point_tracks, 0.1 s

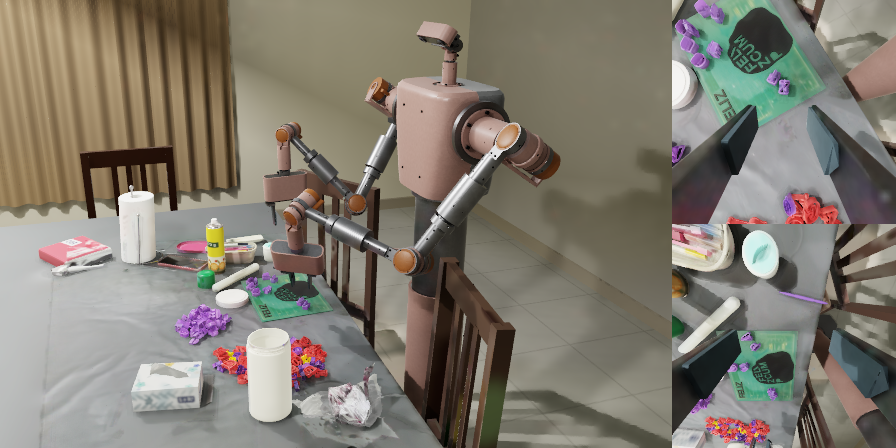R -166 -16 2288, 2 94 34, 93 -14 33, 78. L -100 170 1956, 4 65 76, 98 11 -15, 42. Camera 950, 0 -94 -34
0: (285.4, 185.3, 2.246)
1: (273.0, 221.2, 2.272)
2: (300.7, 217.3, 2.304)
10: (298.0, 257.1, 1.865)
11: (312.0, 283.9, 1.952)
12: (291.1, 281.2, 1.961)

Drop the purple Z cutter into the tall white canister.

0: (285.5, 185.5, 2.249)
1: (273.1, 221.3, 2.274)
2: (300.8, 217.4, 2.306)
10: (300.6, 261.8, 1.902)
11: (314.3, 287.9, 1.988)
12: (294.4, 285.1, 1.998)
